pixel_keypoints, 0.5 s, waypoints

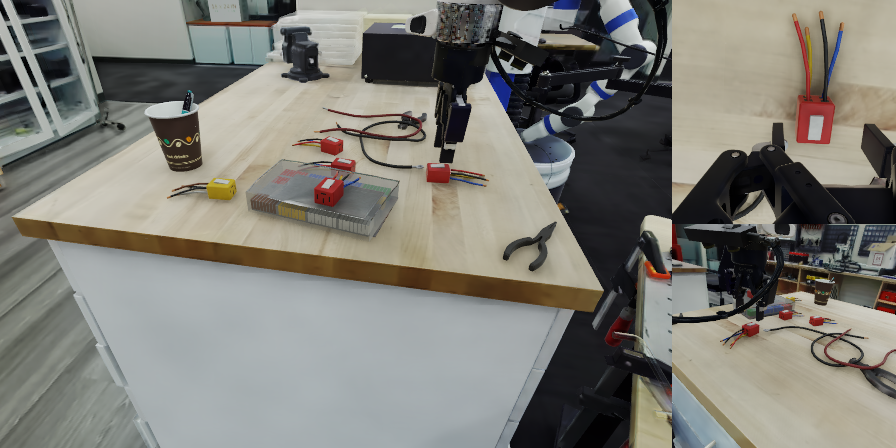R 181 -124 643, -1 83 55, -9 55 -83, 61. Camera 312, 0 -83 -56

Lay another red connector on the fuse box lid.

R614315534600406526605434536
